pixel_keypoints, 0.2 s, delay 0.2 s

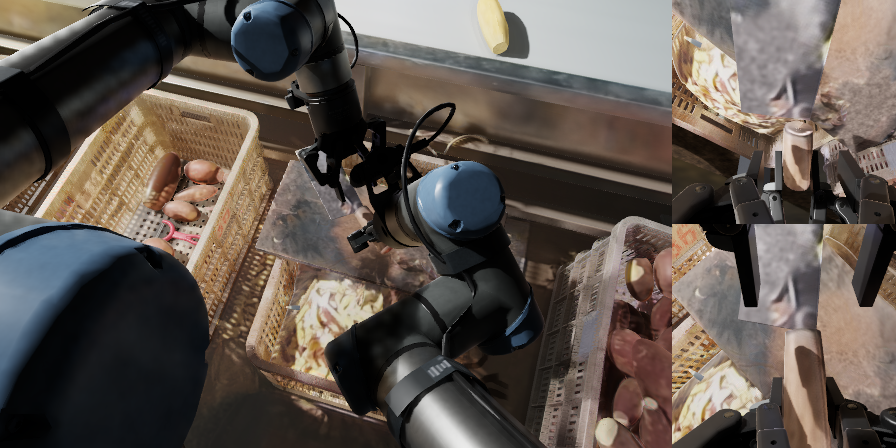R 63 9 707, -19 10 98, 87 -44 22, 29. L 33 -58 693, 26 79 56, 87 -44 21, 53. Camera 1053, -1 -47 -88

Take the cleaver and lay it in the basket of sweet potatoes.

R563495499534511503544503494 L505364520543448518502477517
